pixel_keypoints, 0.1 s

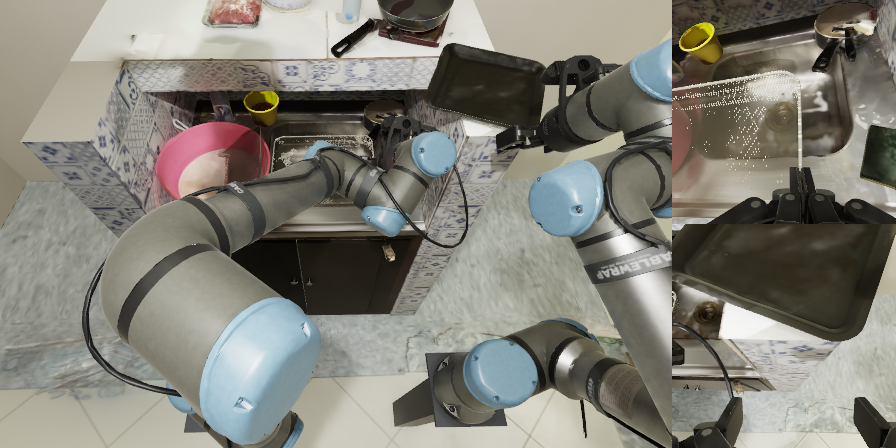R 358 -145 694, -4 6 100, 100 -3 4, 88. L 97 -141 903, -21 -9 97, 97 11 22, 4. Camera 1085, 2 -53 -85

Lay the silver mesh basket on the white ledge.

R726358500 L556409494542415494536414496
